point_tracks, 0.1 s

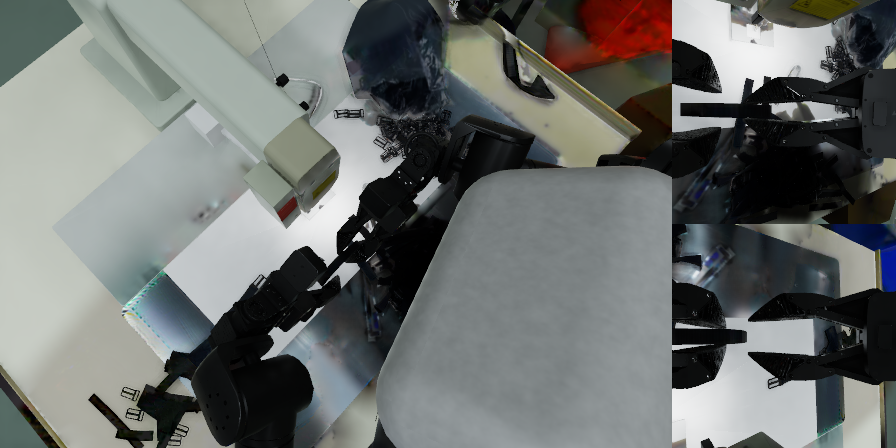R 18 57 800, -51 64 57, -68 -71 18, 16. L -16 86 791, 47 -23 85, 68 71 -18, 34. Camera 916, 0 -24 -97
0: (382.6, 212.1, 0.732)
1: (352.2, 261.1, 0.797)
2: (339.1, 247.4, 0.803)
10: (291.2, 295.1, 0.688)
11: (337.3, 281.5, 0.786)
12: (317.5, 260.1, 0.795)

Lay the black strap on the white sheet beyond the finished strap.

0: (382.3, 212.2, 0.732)
1: (349.0, 258.0, 0.799)
2: (341.7, 250.3, 0.802)
10: (292.5, 294.1, 0.692)
11: (338.0, 280.5, 0.790)
12: (318.8, 259.7, 0.799)
